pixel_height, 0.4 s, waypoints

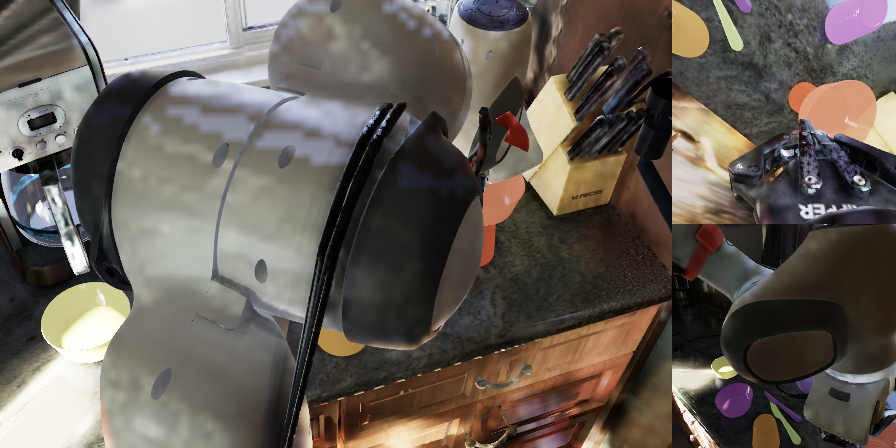R 185 701 716, 9 97 21, 38 -23 90, 2. Camera 860, 0 72 69, 100 0 0

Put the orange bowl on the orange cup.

R469210145503501499498
